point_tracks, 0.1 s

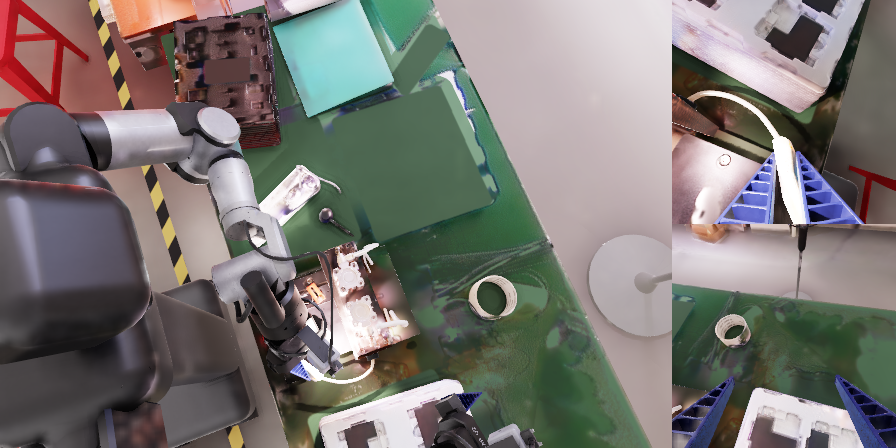R 256 319 807, 66 -21 73, 51 83 -23, 101. L -45 283 966, 32 76 56, -70 59 -40, 22. Camera 1122, 0 -27 -96
0: (460.7, 466.5, 0.719)
1: (474.8, 390.3, 0.820)
2: (519.3, 460.0, 0.793)
10: (289.0, 331.9, 0.899)
11: (304.1, 380.4, 0.958)
12: (320.1, 364.8, 0.975)

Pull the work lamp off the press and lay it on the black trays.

0: (460.8, 466.6, 0.719)
1: (474.6, 389.9, 0.820)
2: (519.6, 460.4, 0.793)
10: (292.8, 322.6, 0.901)
11: (307.9, 368.8, 0.964)
12: (316.1, 362.3, 0.972)
